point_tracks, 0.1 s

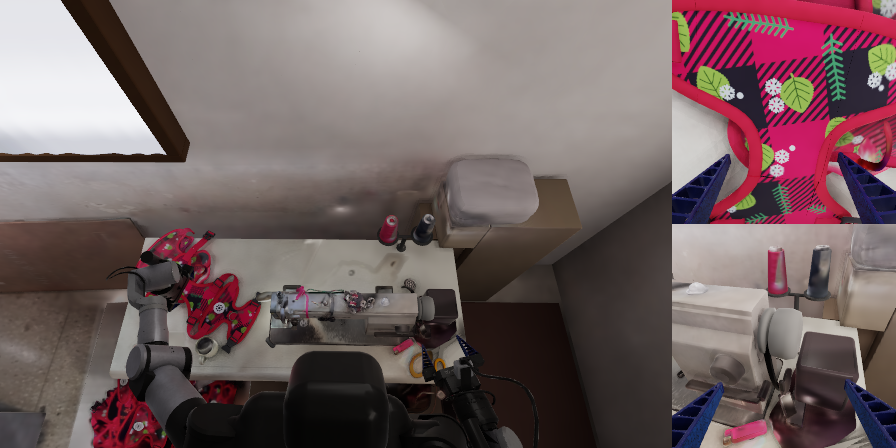R 301 341 1051, -24 -69 69, 97 -23 11, 103. L -538 236 1304, -11 29 95, 37 -88 31, 96. Camera 1297, -1 -45 -89
0: (460.8, 384.1, 0.969)
1: (420.8, 348.6, 1.045)
2: (461.1, 337.2, 1.058)
10: (174.6, 286.0, 1.190)
11: (192.8, 275.3, 1.322)
12: (176.7, 305.6, 1.287)

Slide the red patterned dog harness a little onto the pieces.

10: (171.3, 286.4, 1.164)
11: (190.3, 275.4, 1.296)
12: (173.7, 306.6, 1.260)
